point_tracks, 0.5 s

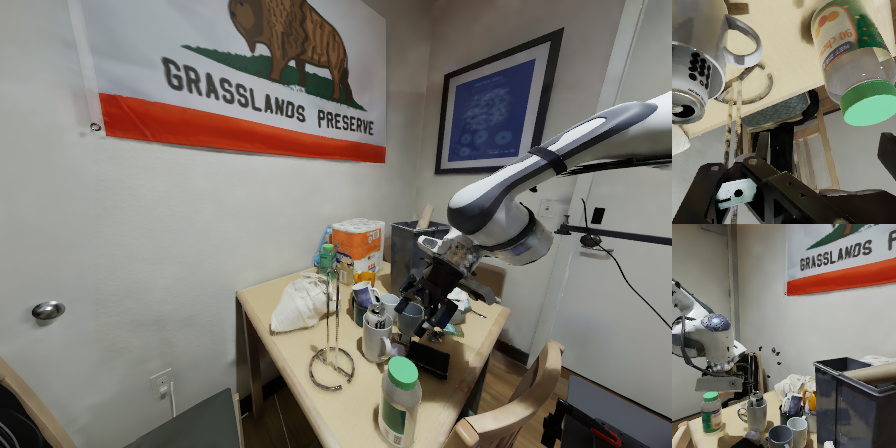R 165 233 456, -59 80 0, 18 13 -98, 83. Camera 533, 1 -98 -21
0: (436.2, 281.9, 0.456)
1: (395.6, 310.6, 0.506)
2: (419.0, 338.2, 0.406)

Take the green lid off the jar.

0: (456.9, 297.8, 0.429)
1: (405.3, 321.9, 0.468)
2: (438.0, 357.2, 0.372)
